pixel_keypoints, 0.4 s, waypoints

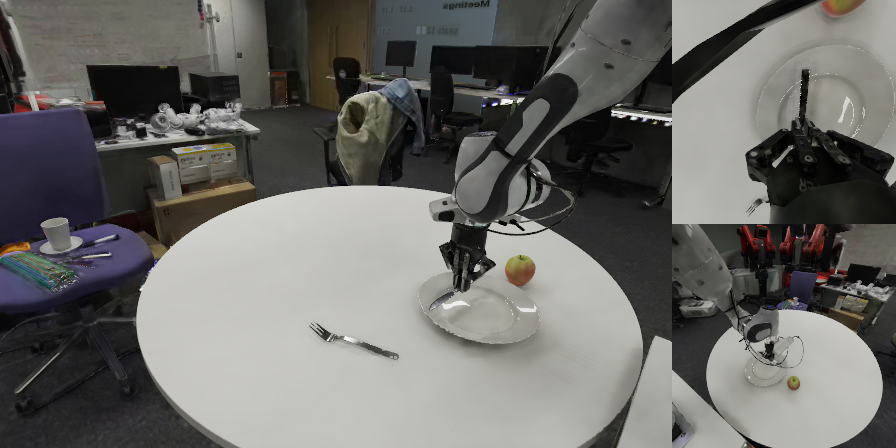R 284 139 903, 0 91 41, 64 32 -70, 10. Camera 566, 0 -90 -43

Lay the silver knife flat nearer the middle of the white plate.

R633528503621594500629600509
